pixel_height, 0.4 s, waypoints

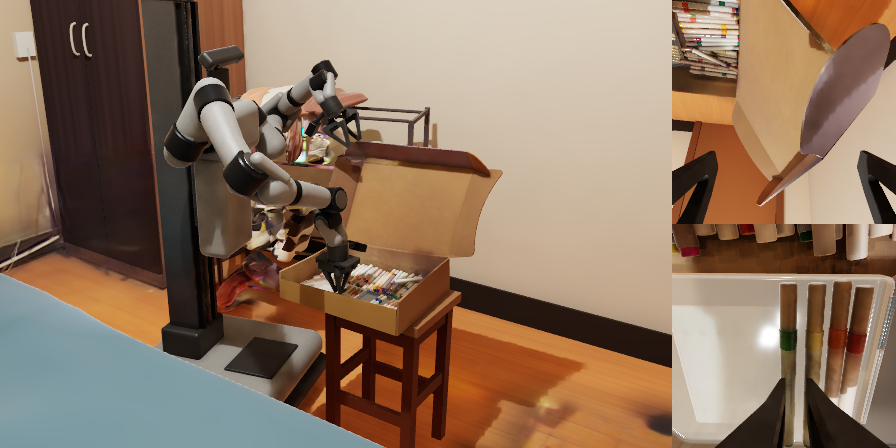R 6 798 1691, 2 100 3, 81 0 -58, 13. L 47 471 1998, 53 82 -21, 37 1 93, 89. Camera 829, 0 34 94, 100 0 0

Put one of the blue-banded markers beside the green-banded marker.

R351286048500500500516
